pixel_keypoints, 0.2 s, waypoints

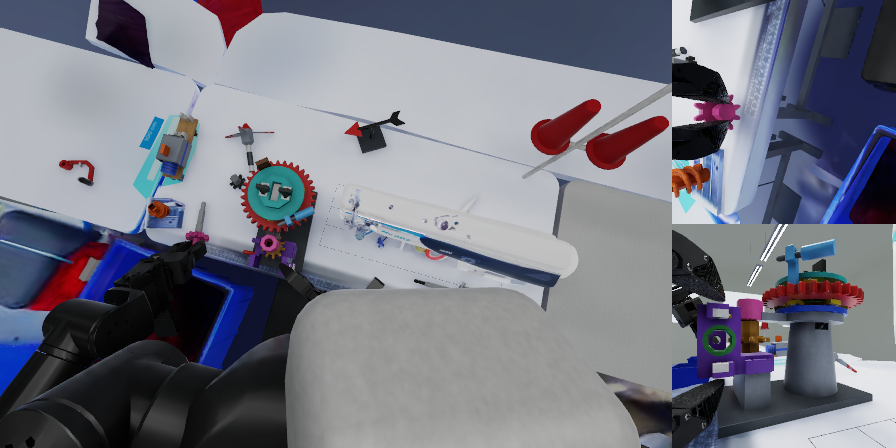R -127 95 765, -74 -66 14, 0 20 98, 88. L -358 50 833, 1 -33 94, -100 3 3, 18. Camera 863, 0 -20 -98

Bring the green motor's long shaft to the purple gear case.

R483613500442557505450563496 L328555474350528480358527479
